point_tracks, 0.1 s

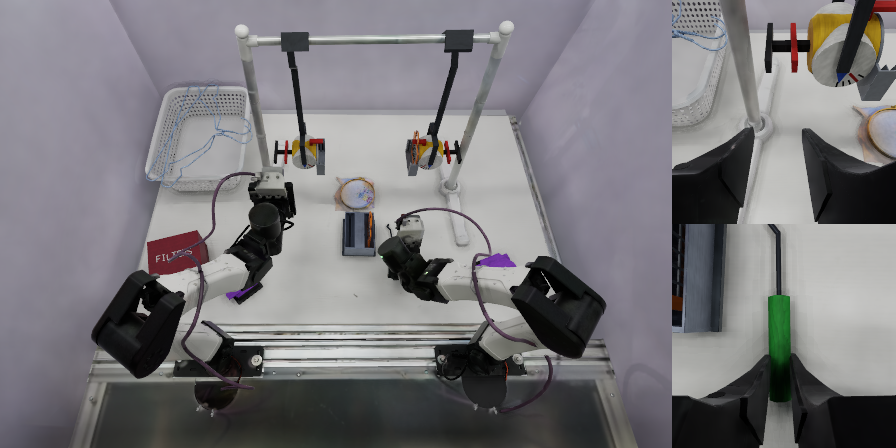R 157 96 1022, -5 -31 95, 100 -4 4, 17. L -141 -88 939, -1 -83 56, 100 -1 0, 42. Camera 956, 0 -50 -87
0: (406.5, 281.2, 0.908)
1: (389.2, 261.0, 1.021)
2: (403.1, 260.4, 1.023)
10: (273.3, 229.2, 0.872)
11: (290.2, 187.4, 0.939)
12: (264.5, 187.7, 0.939)

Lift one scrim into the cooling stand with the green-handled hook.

0: (408.0, 282.2, 0.913)
1: (395.4, 259.8, 1.025)
2: (403.0, 259.7, 1.026)
10: (273.3, 229.3, 0.872)
11: (290.3, 187.4, 0.939)
12: (264.3, 187.8, 0.939)
